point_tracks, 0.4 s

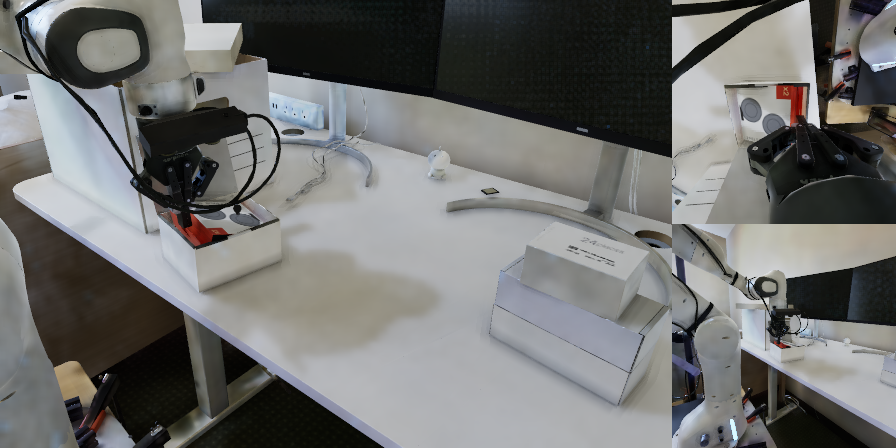R -230 -9 807, 2 86 51, -80 32 -51, 1. Camera 472, 0 -88 -48
0: (170.2, 143.4, 0.746)
1: (190.8, 215.6, 0.812)
2: (177.7, 220.0, 0.802)

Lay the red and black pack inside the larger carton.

0: (169.9, 148.0, 0.752)
1: (195.4, 218.0, 0.821)
2: (173.1, 225.5, 0.803)
